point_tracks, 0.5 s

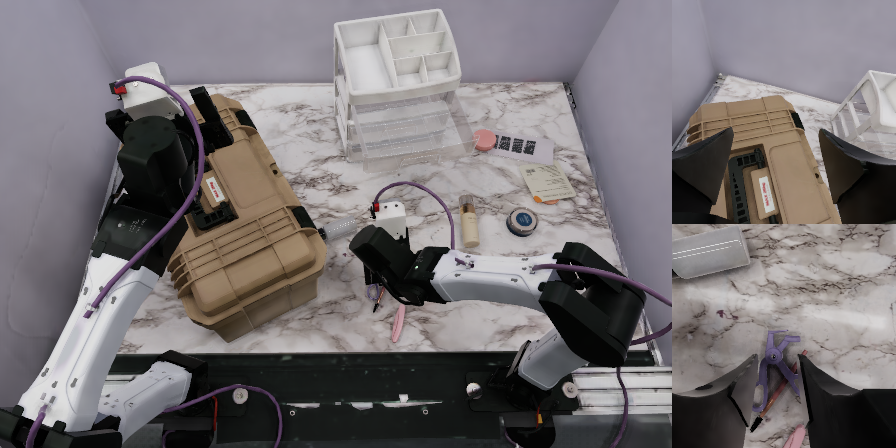R 92 78 999, -12 -25 96, 98 -17 8, 38. L -231 -164 741, -17 -82 55, 96 -25 -7, 87. Camera 952, 0 -49 -87
0: (394.9, 283.9, 0.884)
1: (366.9, 264.6, 0.997)
2: (394.8, 259.6, 1.002)
10: (183.6, 176.0, 0.675)
11: (216.9, 106.1, 0.737)
12: (150.4, 125.1, 0.745)

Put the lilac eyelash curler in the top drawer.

0: (389.6, 287.7, 0.890)
1: (363.6, 267.4, 1.003)
2: (391.3, 263.0, 1.007)
10: (183.6, 176.0, 0.675)
11: (216.9, 106.1, 0.737)
12: (150.4, 125.0, 0.745)
